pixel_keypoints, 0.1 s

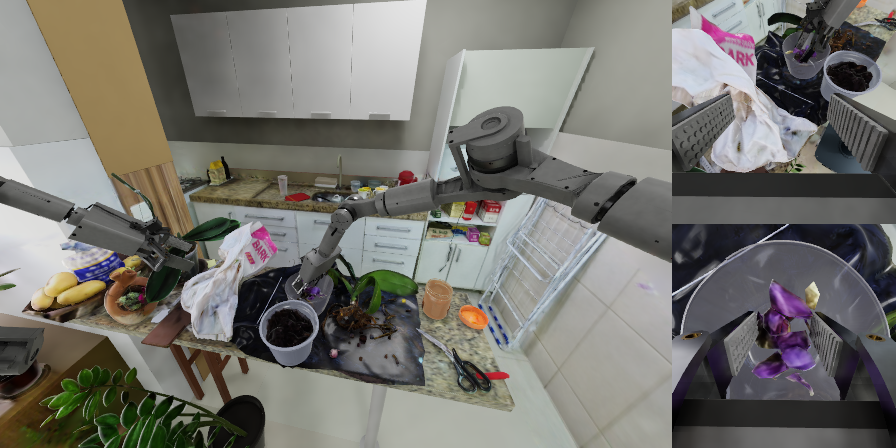R -93 198 722, -32 64 70, 69 -34 64, 48. L -354 80 556, 60 46 66, 51 41 -75, 79. Base. Camera 594, 1 -88 -47

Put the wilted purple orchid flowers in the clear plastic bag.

R480570502462605505477591497 L297518500356567494355533504 B500500500
